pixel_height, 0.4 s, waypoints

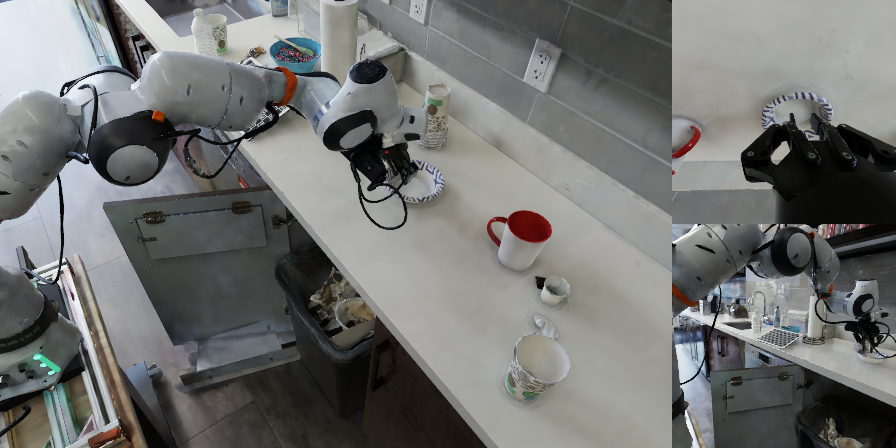R 163 767 853, 31 93 21, -55 -1 83, 35. Camera 832, 0 74 67, 100 -1 0

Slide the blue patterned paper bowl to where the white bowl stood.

R395190028499502500501
